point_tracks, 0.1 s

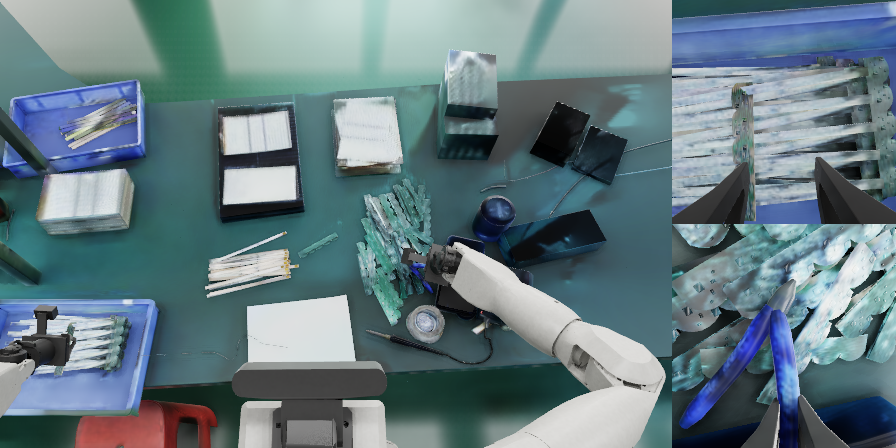R 272 123 1431, -8 15 99, 25 -95 17, 10. L -674 293 1247, 2 -1 100, 100 6 -2, 40. Camera 1368, 0 -47 -88
0: (443.5, 263.9, 1.313)
1: (430.2, 272.1, 1.428)
2: (432.6, 261.9, 1.433)
10: (35.1, 354.6, 1.127)
11: (76.8, 342.5, 1.247)
12: (53.0, 341.0, 1.248)

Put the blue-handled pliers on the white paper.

0: (441.8, 260.2, 1.284)
1: (428.8, 267.1, 1.400)
2: (430.4, 260.2, 1.404)
10: (35.1, 354.6, 1.127)
11: (76.9, 342.5, 1.247)
12: (52.9, 341.0, 1.248)
